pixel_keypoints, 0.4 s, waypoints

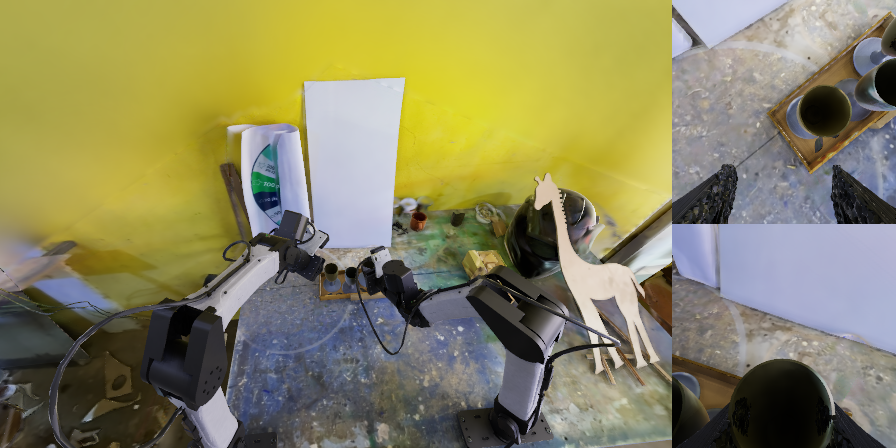R 103 135 864, -38 -31 87, 90 -32 28, 39. L -68 121 796, 30 29 91, 83 40 -40, 56. Camera 810, -2 -68 -73

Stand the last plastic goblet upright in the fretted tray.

R553593501525569502539561499 L459551500
